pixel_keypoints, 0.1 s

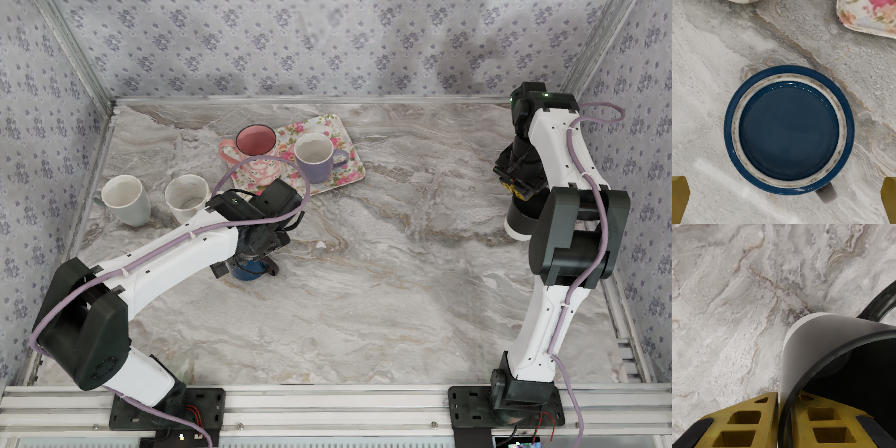R 364 -66 1001, 18 47 87, 66 59 -46, 6. L -171 45 944, -23 13 96, 85 -46 27, 92. Camera 958, 0 -50 -87

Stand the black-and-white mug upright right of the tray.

R690400499676450497684459499 L414526500437514501382557499
